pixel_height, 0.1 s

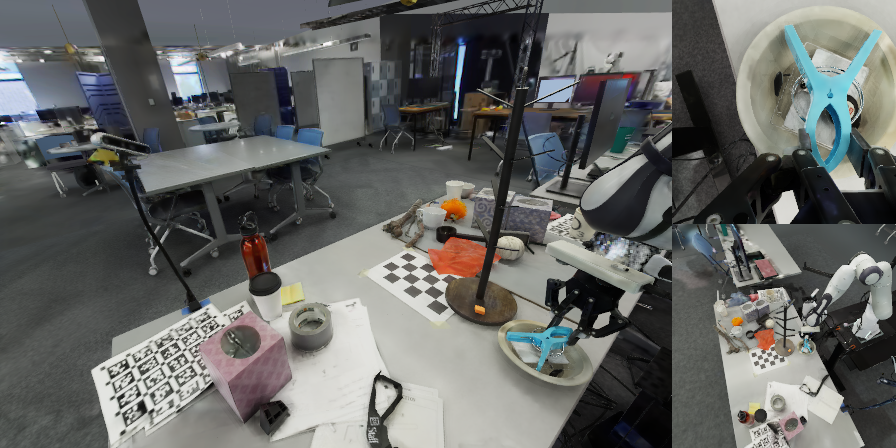R 431 479 393, -34 93 -13, -33 1 95, 33. Camera 542, -3 45 89, 100 7 0

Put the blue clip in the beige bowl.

R560334061500501501467
